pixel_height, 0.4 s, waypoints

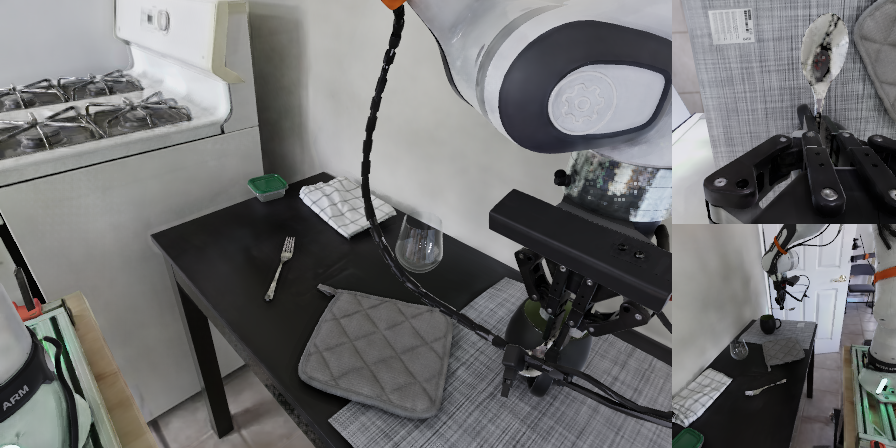R 244 340 313, 0 100 0, -61 0 79, 6. Camera 507, 0 54 84, 100 0 0

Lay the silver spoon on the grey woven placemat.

R630385146500497500494
